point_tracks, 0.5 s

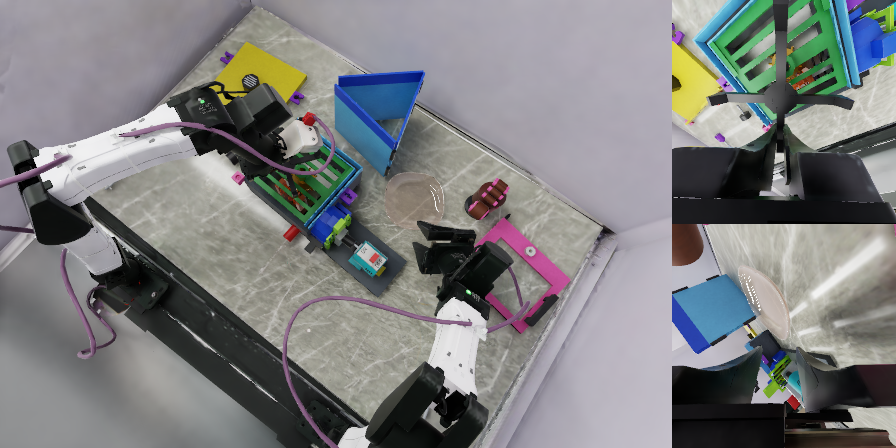R 199 26 837, -10 -55 83, -5 84 55, 55. L -146 -116 769, 29 12 95, 31 93 -21, 11. Camera 883, 0 -25 -97
0: (440.7, 270.0, 0.738)
1: (426.2, 221.8, 0.817)
2: (420.1, 248.8, 0.858)
10: (235.2, 151.2, 0.655)
11: (268.5, 175.4, 0.766)
12: (264.5, 162.3, 0.772)

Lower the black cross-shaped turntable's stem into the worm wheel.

0: (440.7, 270.0, 0.738)
1: (426.2, 221.7, 0.817)
2: (420.1, 248.9, 0.858)
10: (245.8, 146.2, 0.655)
11: (281.2, 168.3, 0.763)
12: (278.7, 159.8, 0.768)
